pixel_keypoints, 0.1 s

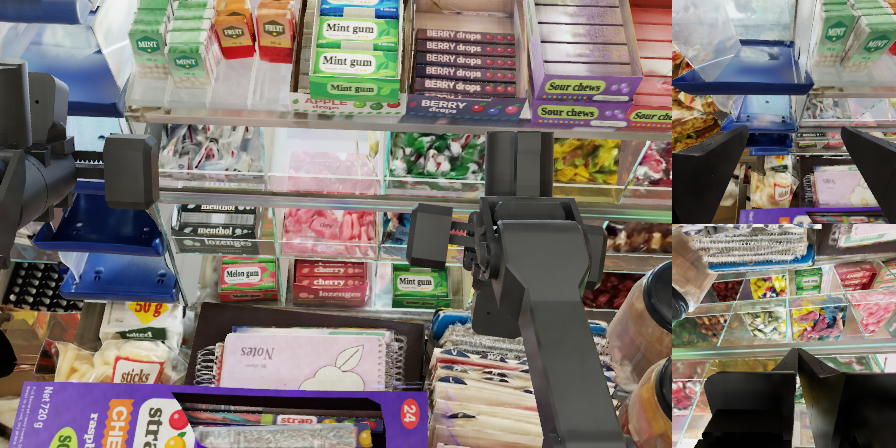R 170 18 882, 9 -3 100, -99 -13 9, 0. L -242 -68 786, 6 -29 95, 100 5 -5, 86. Camera 1061, 0 -54 -84

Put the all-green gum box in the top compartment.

R682574587678576576660571576 L191439500
